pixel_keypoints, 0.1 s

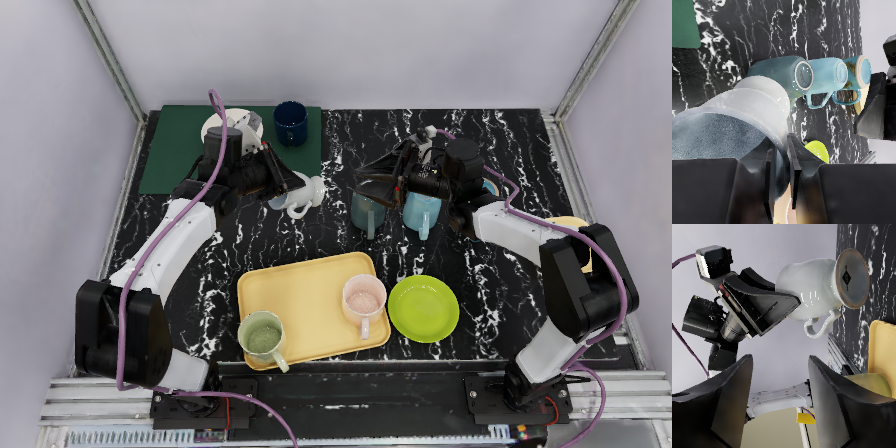R 50 -86 884, -92 -26 28, 9 57 81, 47. L -78 -84 914, 58 -29 76, 72 -25 -65, 8. Camera 958, 0 -51 -86

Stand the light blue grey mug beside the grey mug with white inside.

R589451488528407468527443478 L425422488478380455473386455
